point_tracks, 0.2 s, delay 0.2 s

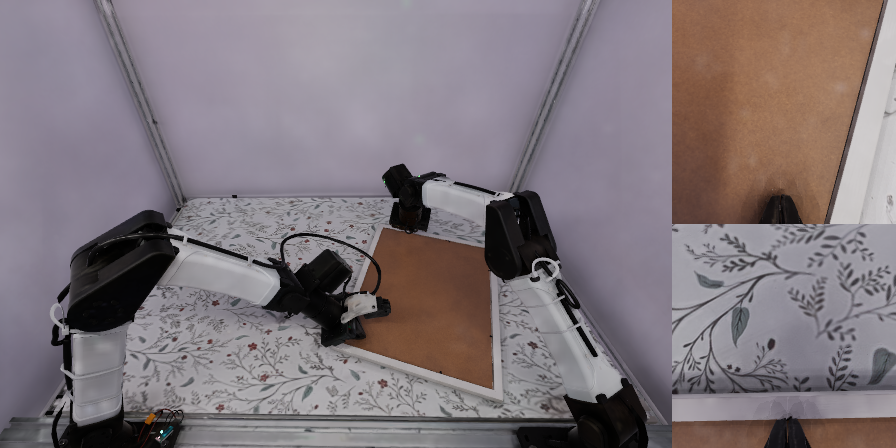R 216 6 941, 20 31 93, 94 20 -27, 0. L 51 238 691, 63 59 50, 0 65 -76, 0. Camera 650, -2 -77 -63
0: (410.5, 211.8, 0.829)
1: (406.3, 225.5, 0.943)
2: (413.2, 226.8, 0.938)
10: (323.4, 309.2, 0.630)
11: (360.2, 338.8, 0.683)
12: (359.6, 330.3, 0.698)

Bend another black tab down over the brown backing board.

0: (411.0, 213.8, 0.845)
1: (406.8, 227.6, 0.959)
2: (413.6, 228.9, 0.953)
10: (321.1, 312.8, 0.634)
11: (355.5, 343.8, 0.687)
12: (355.0, 335.4, 0.703)
